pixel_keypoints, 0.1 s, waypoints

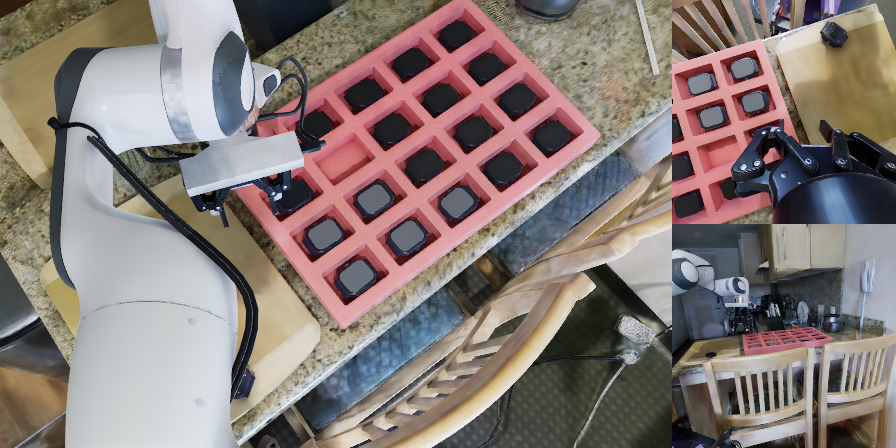R -123 -14 833, 7 67 74, -96 25 -13, 66. Camera 848, 0 -35 -94

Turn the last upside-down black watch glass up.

R398416500442517479384529487
